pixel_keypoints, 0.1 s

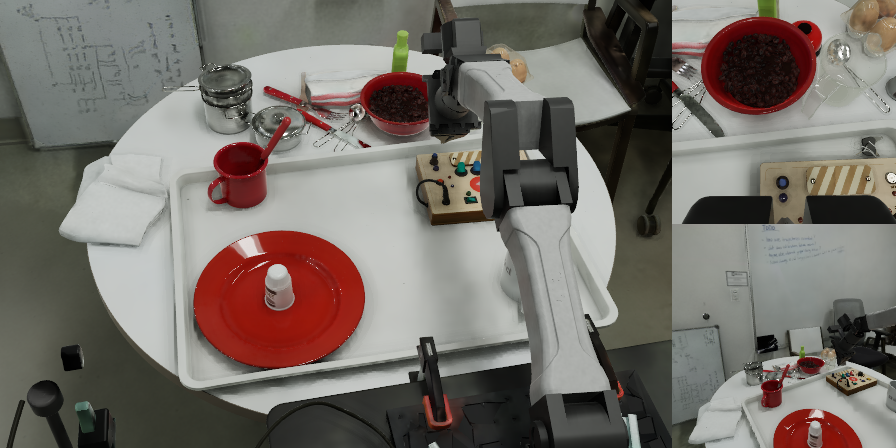R 177 -141 1268, -6 5 100, 100 -5 6, 0. Camera 947, 0 -69 -73

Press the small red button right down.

R621378516600402514612402514
